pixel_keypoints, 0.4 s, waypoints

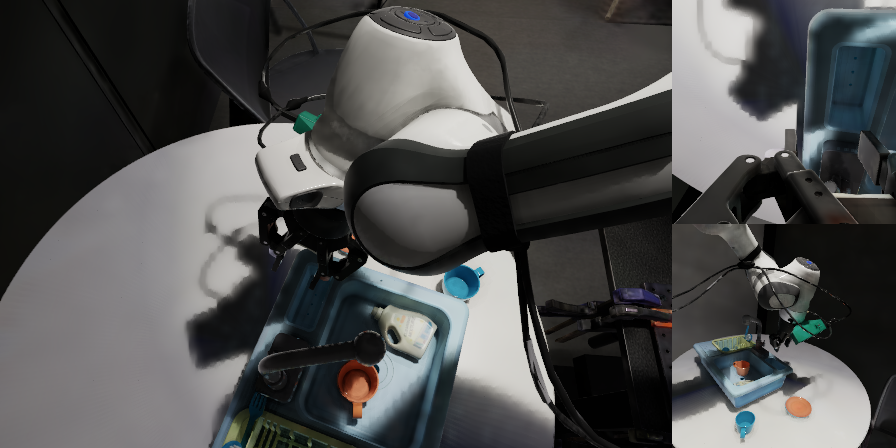R -52 62 580, -32 64 70, 90 43 2, 46. Camera 721, 0 -45 -89

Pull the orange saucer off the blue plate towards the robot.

R517426587488487610513529576
